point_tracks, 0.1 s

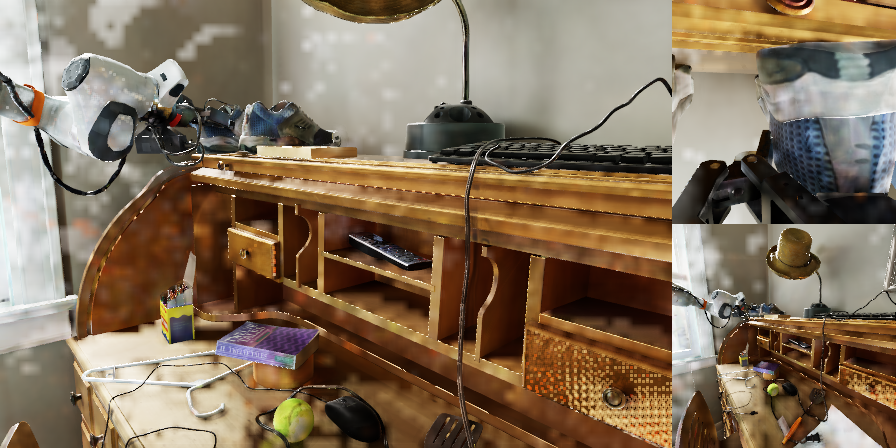R -270 -227 1062, 51 9 86, -85 -10 51, 71. Camera 453, 1 -98 -18
0: (178.8, 111.0, 0.959)
1: (234.4, 126.5, 1.039)
2: (206.3, 126.9, 1.085)

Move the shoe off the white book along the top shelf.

0: (178.9, 111.0, 0.959)
1: (228.3, 126.6, 1.049)
2: (212.2, 126.8, 1.075)
